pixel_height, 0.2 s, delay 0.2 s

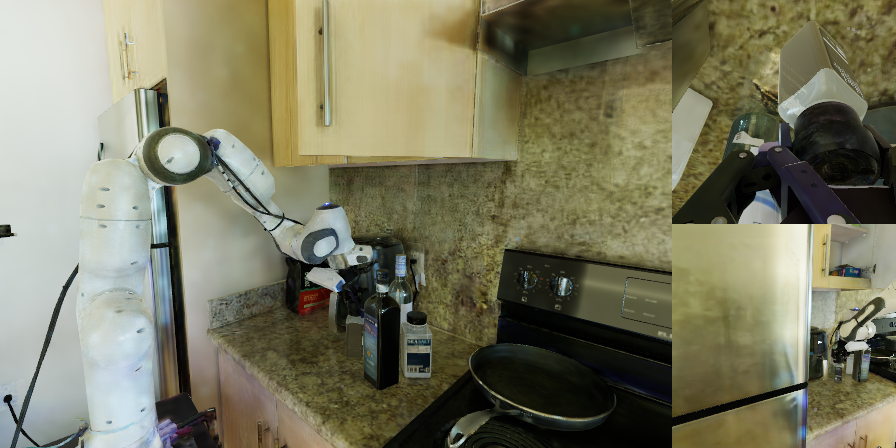R 62 409 966, 24 96 18, -59 0 81, 54. Camera 546, 0 14 99, 100 1 0

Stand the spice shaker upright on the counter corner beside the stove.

R357301168500500499460
